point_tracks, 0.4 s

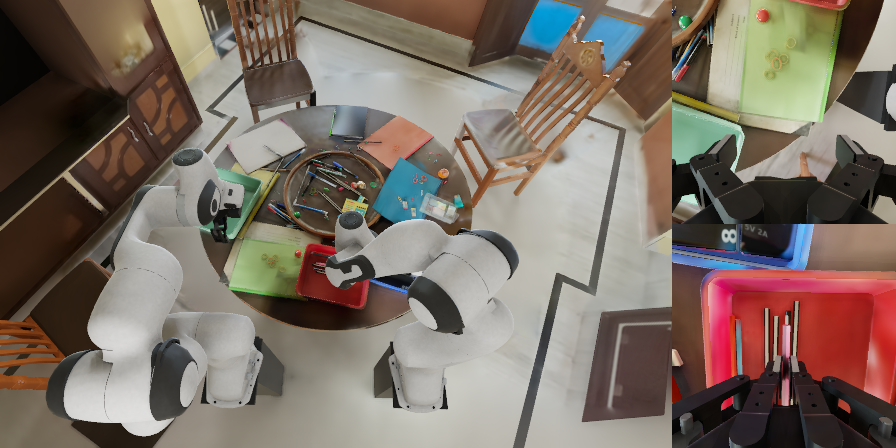R 39 153 1255, -1 50 86, -19 85 -50, 6. L -333 12 1083, 2 51 86, -1 86 -51, 85. Camera 1257, 1 -50 -87
0: (348.2, 252.3, 1.151)
1: (347.6, 263.6, 1.261)
2: (346.3, 270.2, 1.248)
10: (216.2, 206.3, 0.980)
11: (225.6, 242.9, 1.057)
12: (231.1, 213.4, 1.110)

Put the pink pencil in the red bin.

0: (346.0, 262.3, 1.183)
1: (345.4, 272.8, 1.293)
2: (344.3, 277.9, 1.283)
